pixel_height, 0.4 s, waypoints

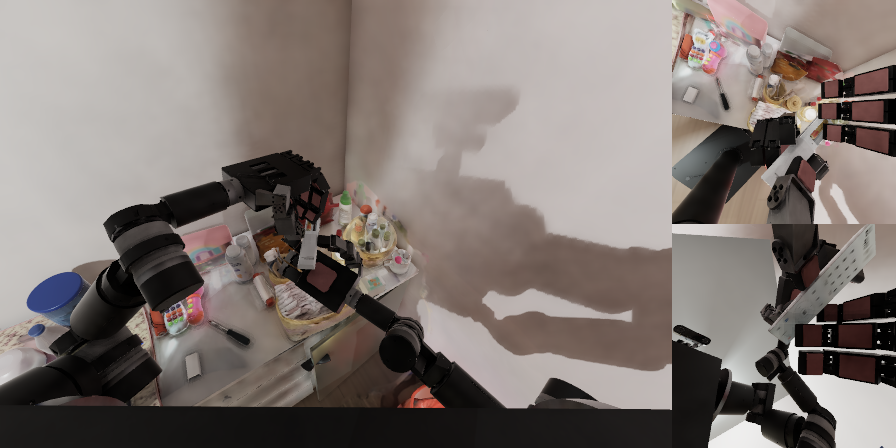R -62 489 398, -13 -64 76, -98 -2 -19, 14, tips -24 91 162, -23 132 159, -38 118 105, -36 140 83. L -73 449 415, 85 47 -22, 2 -45 -89, 59, tips -24 -98 158, -18 -160 171, -29 -180 146, -28 -199 119. Base. Camera 862, 1 73 68, 100 -1 0

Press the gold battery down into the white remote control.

R307242373500500500498t500500500i500501501m500500500r500499499 L301226410500500500499t501500500i500500500m500500500r500500500 B500500500
